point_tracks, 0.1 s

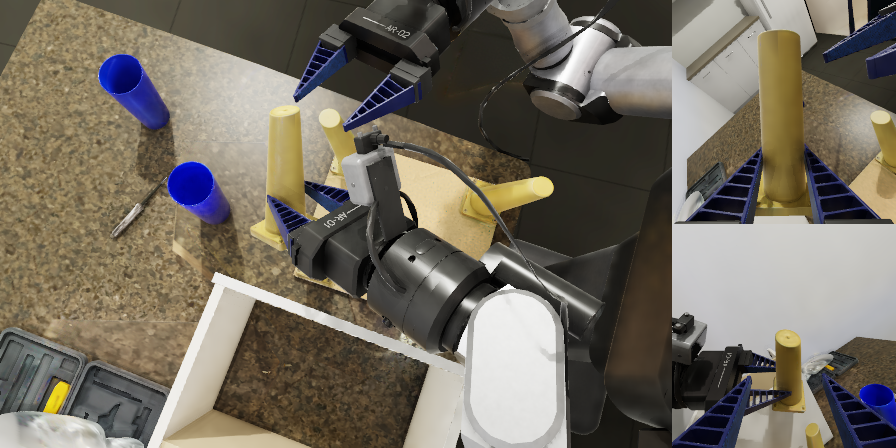R -12 -120 533, -69 67 -27, -69 -51 51, 73. L -51 -33 562, -68 -51 52, 73 -42 54, 41. Camera 852, 0 -20 -98
0: (401.7, 38.7, 0.565)
1: (357.1, 125.0, 0.509)
2: (294.9, 89.2, 0.556)
10: (368.8, 253.4, 0.500)
11: (310.4, 182.3, 0.579)
12: (266.5, 204.4, 0.546)

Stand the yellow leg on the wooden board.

0: (395.8, 43.3, 0.562)
1: (350.2, 130.3, 0.506)
2: (288.8, 94.5, 0.553)
10: (368.9, 253.4, 0.500)
11: (296.2, 189.2, 0.568)
12: (281.8, 196.5, 0.557)
